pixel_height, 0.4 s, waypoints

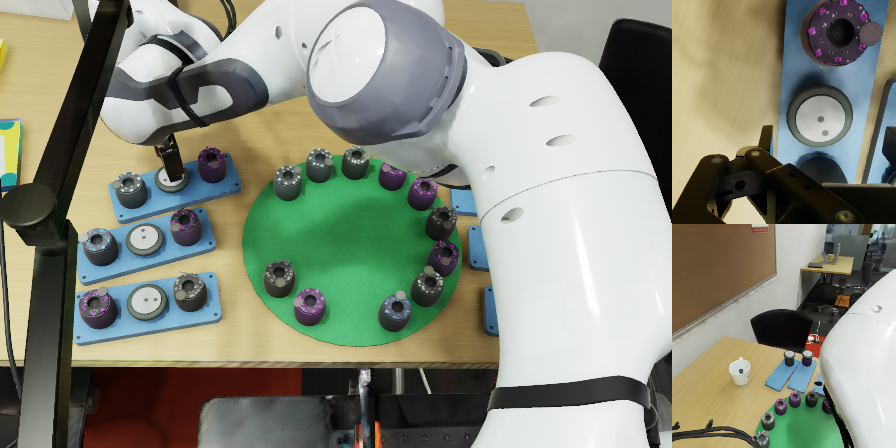R -216 798 621, 2 100 3, 43 2 -90, 81. Camera 877, 7 84 54, 100 -9 0

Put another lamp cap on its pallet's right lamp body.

R172180024496500501501
